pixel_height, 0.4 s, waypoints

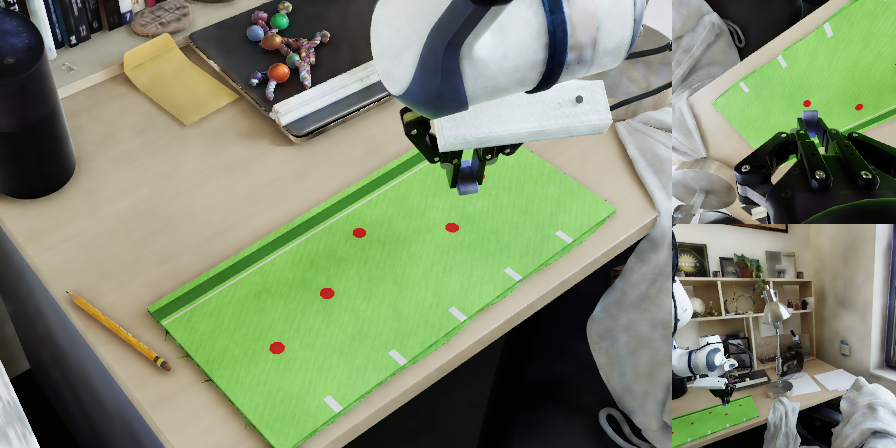R 117 619 675, -1 99 13, -99 1 -14, 20. Camera 701, -1 71 70, 100 1 0

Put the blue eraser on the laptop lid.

R393068084511500503480
